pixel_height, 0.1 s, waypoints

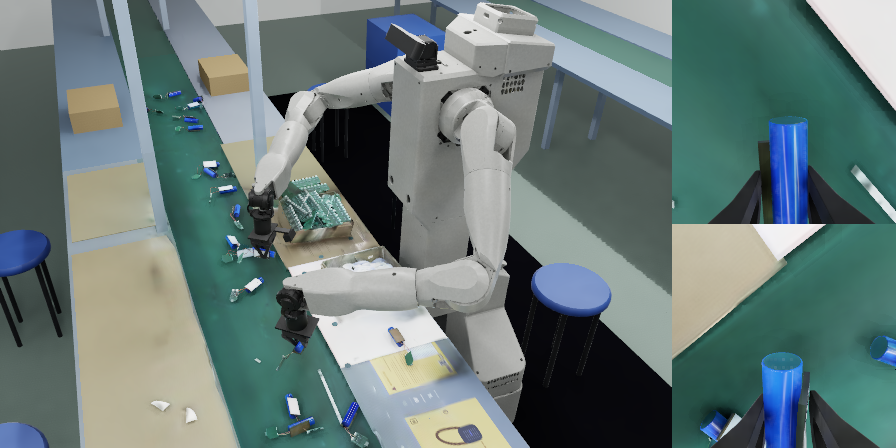R -234 1257 1668, 0 100 -1, -27 -1 -96, 26. L -97 1260 1261, 7 98 16, 93 0 -36, 26. Camera 1310, 0 56 83, 100 0 0

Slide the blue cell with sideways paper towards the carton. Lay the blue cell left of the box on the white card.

R265252055501499499474 L301341056499499500474
